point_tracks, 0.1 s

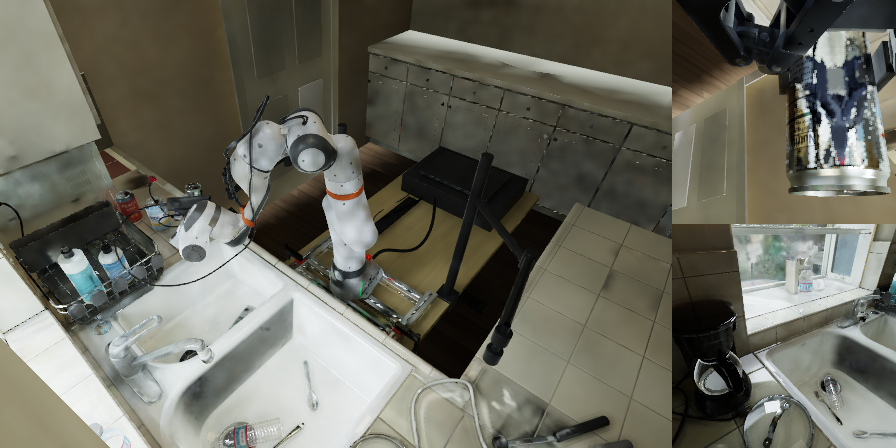R -509 -68 1422, -28 -45 85, -96 8 -27, 57. Camera 1001, 0 -75 -66
0: (194.9, 219.8, 1.320)
1: (206.8, 204.4, 1.432)
2: (184.5, 205.9, 1.411)

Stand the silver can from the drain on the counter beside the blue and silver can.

0: (192.1, 220.4, 1.355)
1: (202.0, 201.8, 1.460)
2: (180.4, 205.2, 1.440)
